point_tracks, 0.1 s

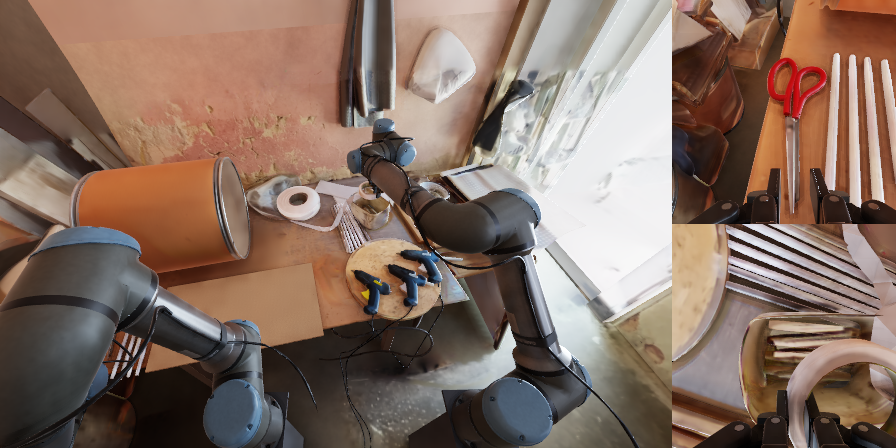R 177 -129 1148, 2 69 72, -59 -58 56, 14. L -733 383 812, -23 7 97, 93 -28 24, 25. Camera 911, -1 -69 -72
0: (379.9, 170.9, 1.061)
1: (379.7, 196.2, 1.138)
2: (374.3, 192.1, 1.157)
10: (65.9, 367.5, 0.696)
11: (104.0, 346.7, 0.818)
12: (87.3, 352.4, 0.807)

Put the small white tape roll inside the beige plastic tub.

0: (379.5, 173.6, 1.070)
1: (378.3, 197.7, 1.151)
2: (375.1, 195.2, 1.163)
10: (65.8, 367.5, 0.696)
11: (104.0, 346.8, 0.817)
12: (87.4, 352.4, 0.807)
